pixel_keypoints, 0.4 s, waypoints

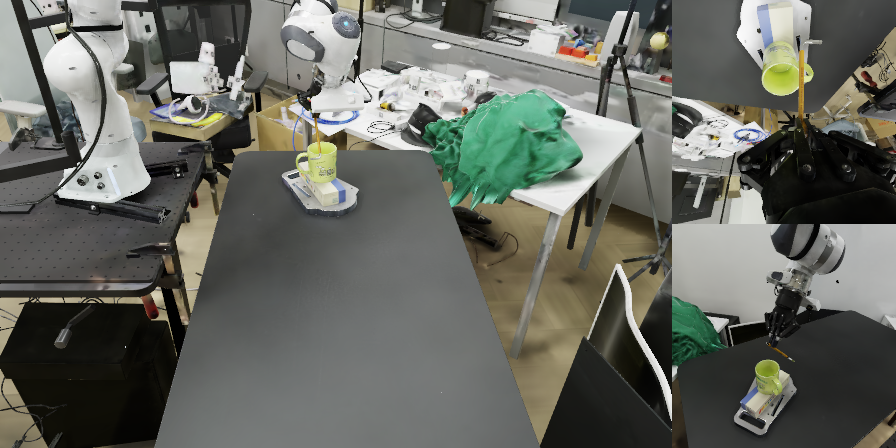R -57 -311 1476, -23 38 89, -95 11 -29, 7. Camera 876, 0 -82 -58

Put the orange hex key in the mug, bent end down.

R494287518482316517477318517
